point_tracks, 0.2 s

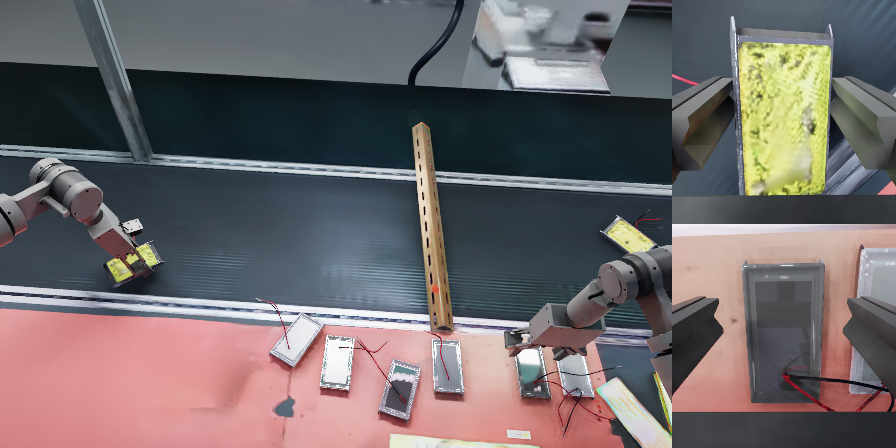R 386 251 1043, -2 49 87, 100 8 -3, 72. L -427 77 1169, 10 45 89, 57 71 -42, 59. Camera 998, 2 -64 -77
0: (557.1, 333.3, 0.939)
1: (510.1, 350.8, 1.045)
2: (557.8, 354.9, 1.042)
10: (114.6, 235.9, 1.062)
11: (147.9, 272.9, 1.152)
12: (132.8, 246.4, 1.185)

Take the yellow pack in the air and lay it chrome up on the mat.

0: (559.5, 330.1, 0.929)
1: (511.4, 348.0, 1.035)
2: (560.5, 352.2, 1.032)
10: (113.4, 232.1, 1.052)
11: (145.5, 267.2, 1.145)
12: (132.9, 245.1, 1.172)
